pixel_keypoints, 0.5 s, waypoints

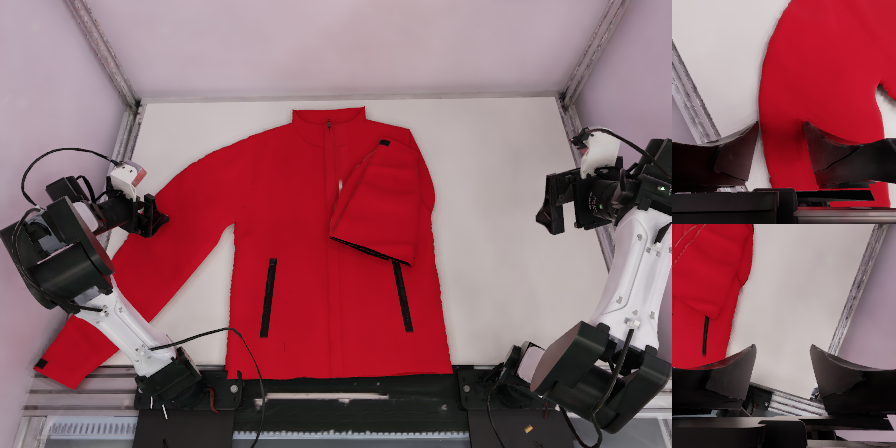R 406 -29 842, -19 -22 96, 96 -26 13, 79. L -423 -32 1087, 44 -36 82, 86 43 -27, 67. Camera 954, -3 -49 -87

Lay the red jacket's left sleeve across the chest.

R778498499701488499754464500 L278513512337498509306472512
